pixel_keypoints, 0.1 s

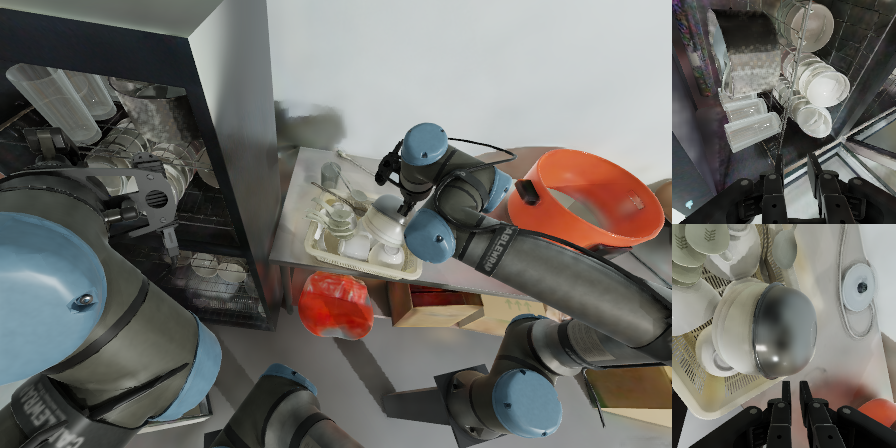R 214 -59 758, 18 25 95, 53 -84 12, 12. L -340 -61 356, -57 -32 76, 1 92 40, 26. Camera 838, 10 -56 -82

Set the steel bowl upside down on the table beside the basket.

R571456508566482510572464507 L228466501253454498241408503
